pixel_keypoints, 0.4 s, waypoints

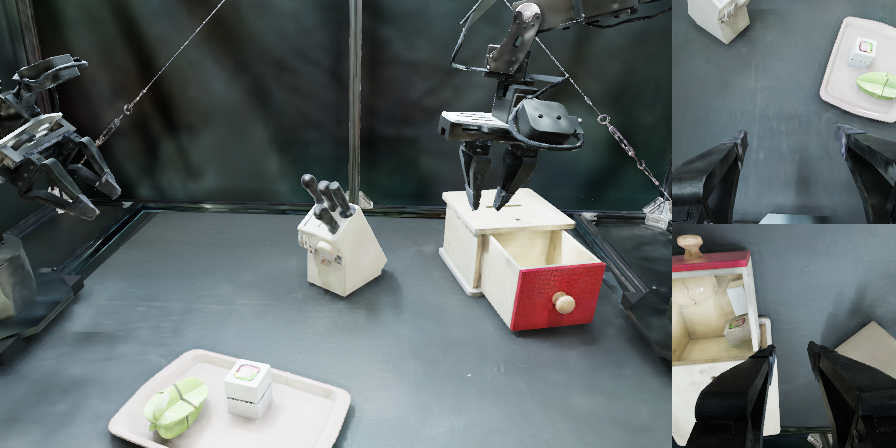R 191 -28 690, -9 93 37, -99 -3 -16, 23. L -285 -30 662, 76 59 27, 2 38 -92, 69. Camera 416, 0 -92 -40

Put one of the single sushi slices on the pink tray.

R721333552721469542694471544 L176369500252483500279445500
